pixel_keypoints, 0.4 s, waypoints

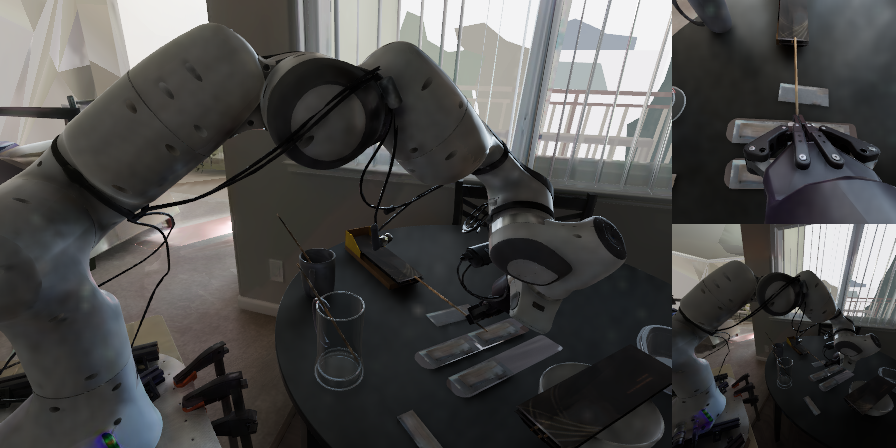R 292 199 827, -30 52 80, 89 -16 43, 5. Camera 562, 1 -92 -39

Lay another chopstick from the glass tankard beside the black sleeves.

R671608509633642510640638506
